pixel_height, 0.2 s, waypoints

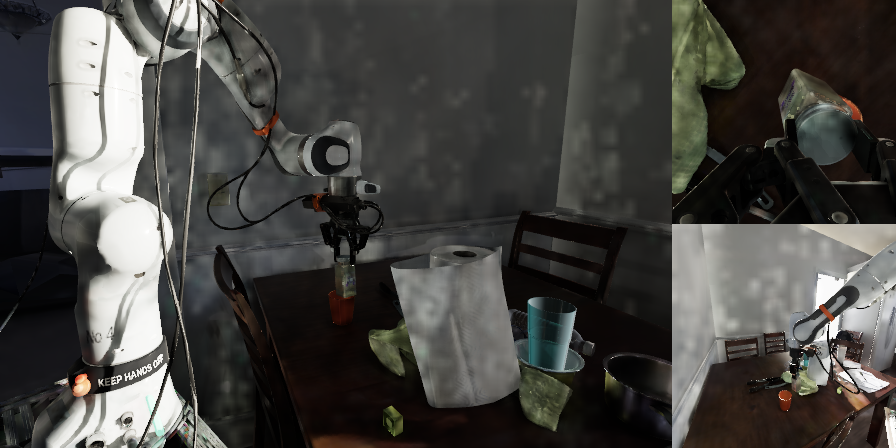R 16 289 902, -1 100 -1, -86 0 51, 44. Camera 497, 0 21 98, 100 2 0

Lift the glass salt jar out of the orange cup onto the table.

R342269196502500499461
